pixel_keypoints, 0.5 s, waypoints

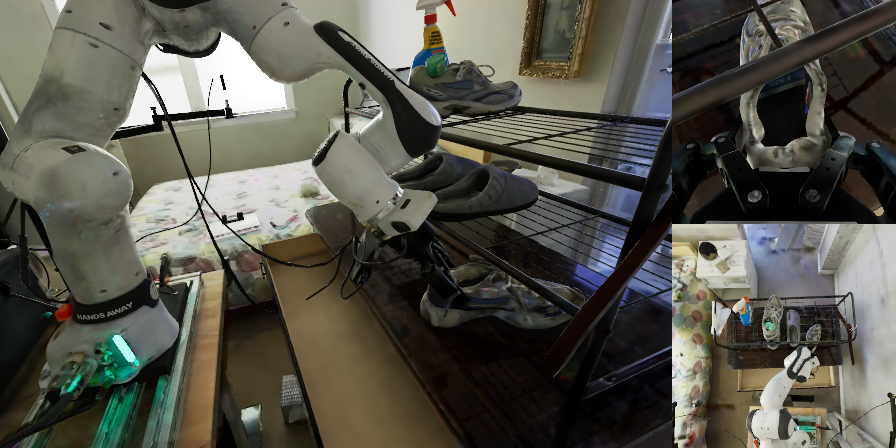R 221 112 587, 70 68 22, -14 44 -89, 77. Camera 444, -9 -90 -44

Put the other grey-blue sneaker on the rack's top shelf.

R519524492561574476566602537
